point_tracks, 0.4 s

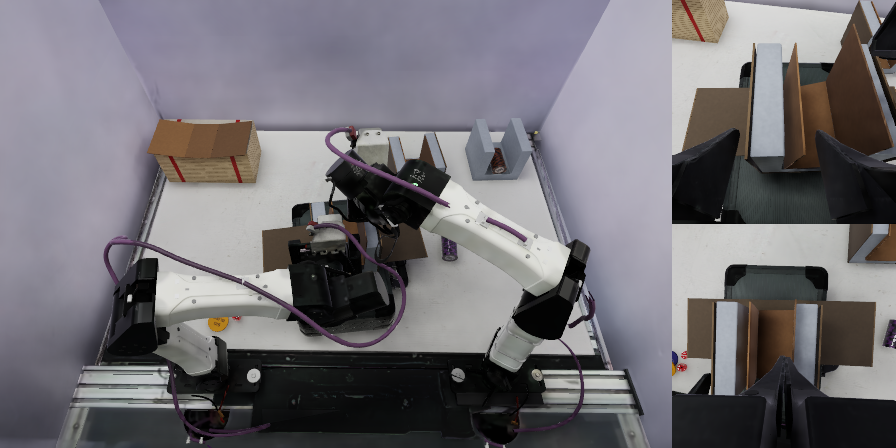R 47 -39 802, -13 -24 96, 99 -9 11, 0. L -20 46 830, -7 -68 73, 99 -11 0, 75. Camera 949, -2 -54 -84
0: (373.4, 218.1, 0.686)
1: (355.0, 204.7, 0.800)
2: (365.0, 203.9, 0.803)
10: (329.8, 294.6, 0.743)
11: (349.6, 244.4, 0.830)
12: (302.8, 249.4, 0.830)

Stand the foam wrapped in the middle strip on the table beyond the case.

0: (375.0, 218.0, 0.689)
1: (356.9, 206.6, 0.805)
2: (366.9, 205.8, 0.807)
10: (326.0, 297.5, 0.750)
11: (342.3, 249.1, 0.840)
12: (304.3, 252.1, 0.838)
